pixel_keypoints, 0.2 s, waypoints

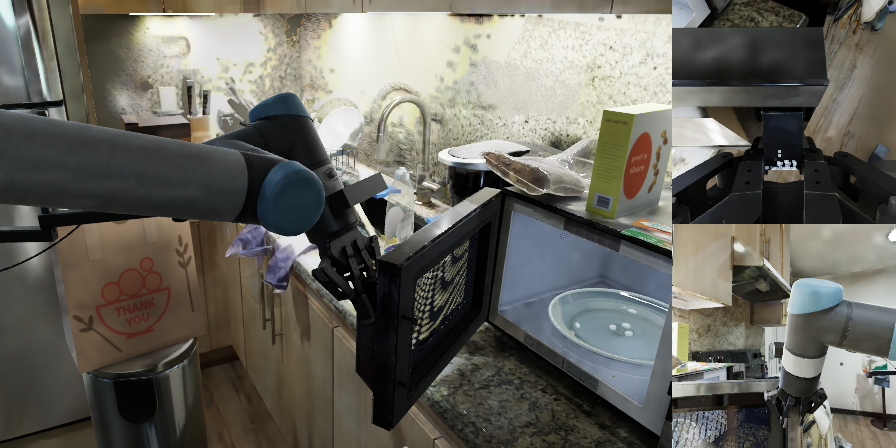R 47 109 750, 44 90 3, -57 30 -77, 22. Camera 580, 0 -93 -36

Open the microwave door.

R486494525526608508517616532
